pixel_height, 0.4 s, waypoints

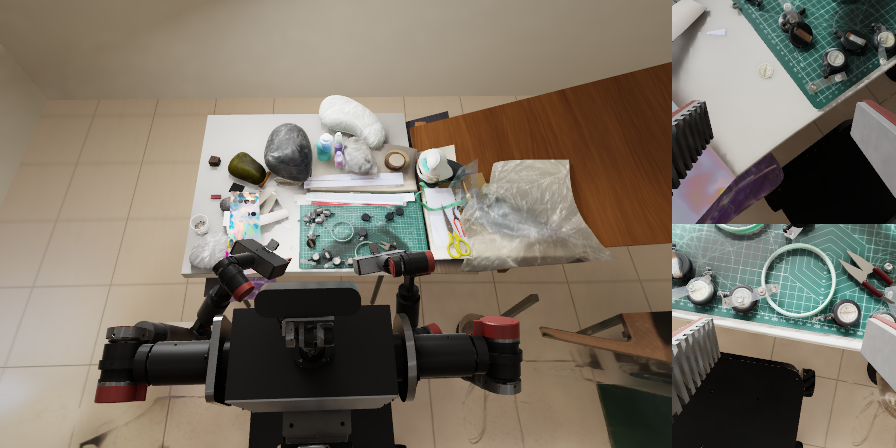R 130 1121 482, -9 89 44, 98 0 20, 70. L -160 1109 494, 32 82 47, 83 -1 -55, 70. Camera 1236, 1 88 48, 100 -2 0

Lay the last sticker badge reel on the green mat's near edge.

done
